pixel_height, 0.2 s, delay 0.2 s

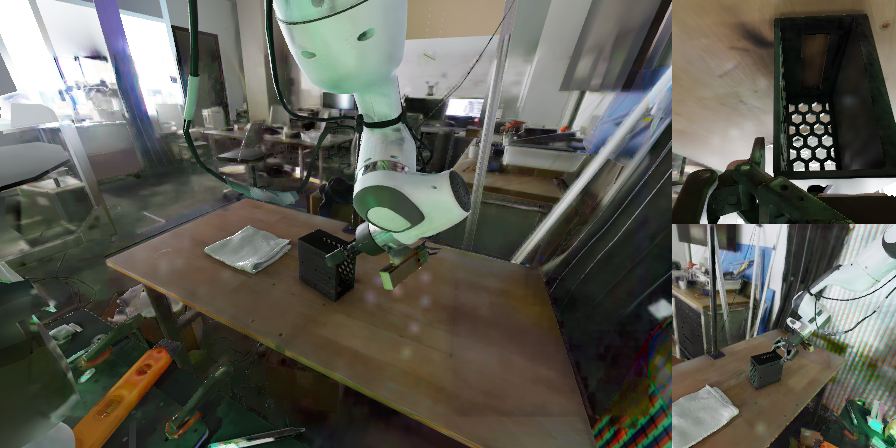R 21 370 557, -51 70 50, -70 0 -71, 87. Camera 435, 1 45 89, 100 -3 0

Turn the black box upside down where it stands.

R336251072473492470501
